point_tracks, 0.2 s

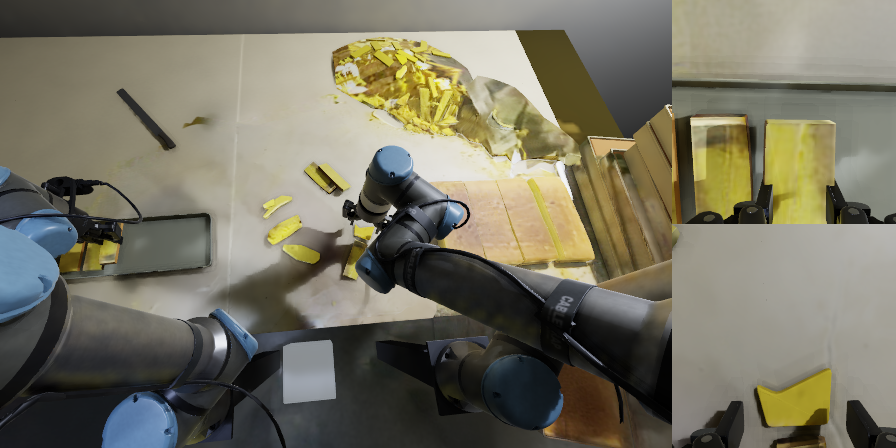R 83 6 781, -4 36 93, 94 33 -8, 70. L -598 44 726, -4 36 93, 99 -11 8, 35. Camera 765, 4 -36 -93
0: (371.9, 208.7, 0.669)
1: (350.0, 220.8, 0.785)
2: (380.0, 231.2, 0.777)
10: (71.7, 224.5, 0.614)
11: (121.7, 239.5, 0.729)
12: (99.5, 241.8, 0.724)

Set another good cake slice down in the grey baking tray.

0: (370.2, 211.9, 0.687)
1: (349.0, 223.3, 0.803)
2: (378.3, 233.5, 0.796)
10: (78.2, 227.2, 0.630)
11: (119.3, 242.1, 0.743)
12: (111.3, 243.0, 0.742)
